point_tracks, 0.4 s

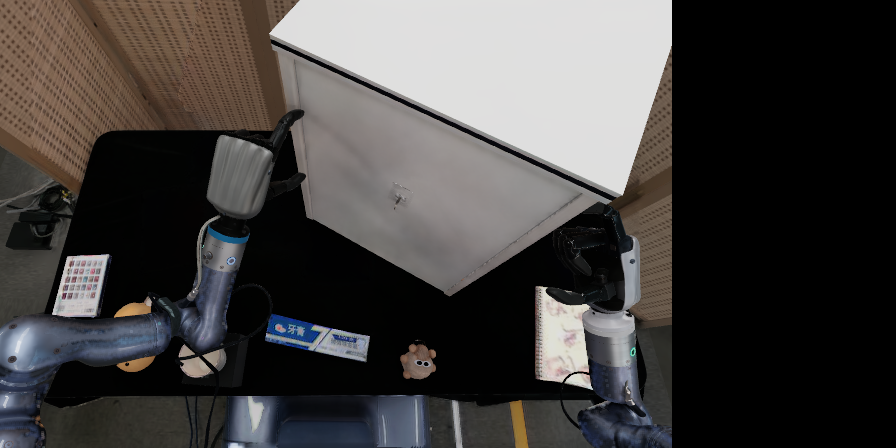R 272 35 436, -80 -13 -59, 20 -98 -6, 92, tips -12 81 134, -17 157 142, -21 85 84, -35 80 71, -51 87 61. L -58 -114 545, 64 -44 62, 5 -79 -61, 89, tips -18 84 133, -12 158 137, 6 84 83, 22 84 71, 39 90 64. Camera 886, 1 -38 -93
0: (600.6, 260.2, 0.506)
1: (551.8, 298.7, 0.439)
2: (574.3, 207.5, 0.432)
3: (-0.012, 0.081, 0.134)
4: (-0.017, 0.157, 0.142)
5: (-0.021, 0.085, 0.084)
6: (-0.035, 0.080, 0.071)
7: (-0.051, 0.087, 0.061)
10: (231.0, 176.9, 0.470)
11: (296.5, 112.4, 0.512)
12: (297.7, 179.7, 0.578)
13: (-0.018, 0.084, 0.133)
14: (-0.012, 0.158, 0.137)
15: (0.006, 0.084, 0.083)
16: (0.022, 0.084, 0.071)
17: (0.039, 0.090, 0.064)

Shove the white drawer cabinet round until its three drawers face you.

0: (586.0, 260.2, 0.504)
1: (536.9, 304.3, 0.437)
2: (556.1, 209.5, 0.429)
10: (222.7, 170.8, 0.473)
11: (286.6, 104.6, 0.515)
12: (289.0, 175.7, 0.585)
13: (-0.017, 0.084, 0.132)
